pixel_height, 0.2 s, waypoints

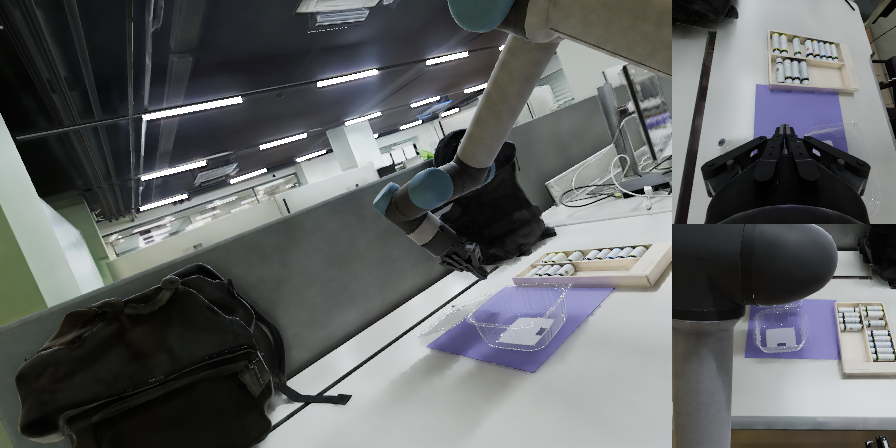R 256 280 847, 50 86 5, 47 -22 -85, 1. Camera 381, -2 5 100, 93 37 0

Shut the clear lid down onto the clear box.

R447295094522491478499
